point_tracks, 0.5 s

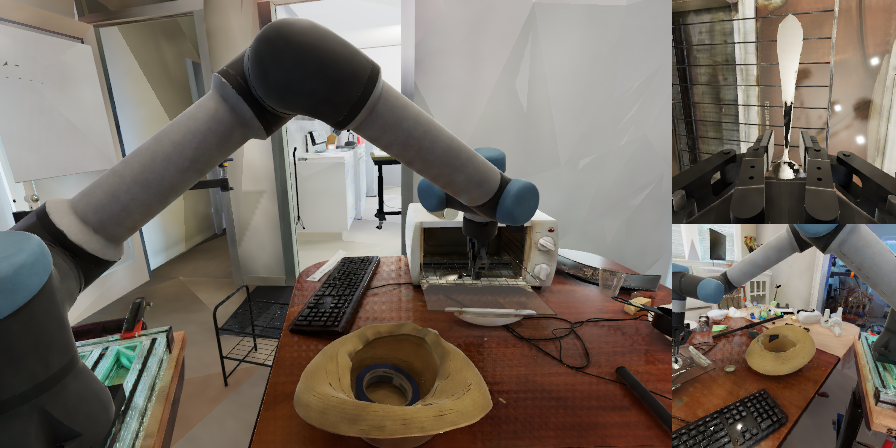R 348 113 845, 12 87 48, -13 49 -86, 25. Camera 455, -5 -96 -28
0: (479.6, 227.6, 0.788)
1: (473.4, 263.8, 0.865)
2: (477.5, 274.9, 0.826)

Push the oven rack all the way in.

0: (484.6, 220.8, 0.766)
1: (478.0, 258.0, 0.844)
2: (483.7, 269.2, 0.805)
